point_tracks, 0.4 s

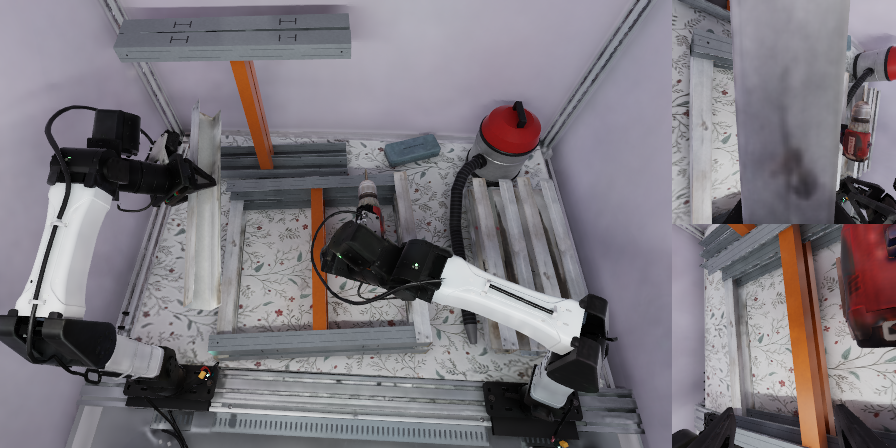R 8 68 787, -42 -4 91, 86 29 41, 71. L -263 -76 782, 57 3 82, 77 -39 -51, 33. Camera 955, -1 -49 -87
0: (369.6, 266.1, 0.678)
1: (320.2, 251.9, 0.768)
2: (358.9, 263.1, 0.806)
10: (147.0, 178.3, 0.683)
11: (212.8, 180.3, 0.768)
12: (197.1, 191.8, 0.795)

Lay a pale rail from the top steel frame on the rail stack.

0: (390.5, 256.1, 0.639)
1: (322.2, 235.8, 0.692)
2: (355.9, 250.2, 0.758)
10: (180.5, 182.6, 0.694)
11: (246.1, 172.7, 0.752)
12: (241.9, 181.6, 0.775)
